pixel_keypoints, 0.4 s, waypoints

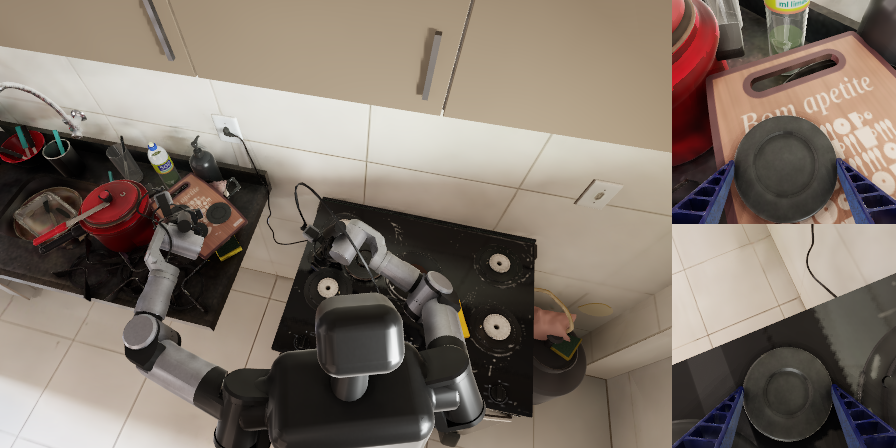R -59 109 1403, -41 18 89, 59 -70 41, 69. L -512 -27 1339, -33 -30 89, 89 -40 20, 82. Camera 1251, -2 -52 -85

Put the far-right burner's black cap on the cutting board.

R497537485473561483493527489 L342499485360472488325493485
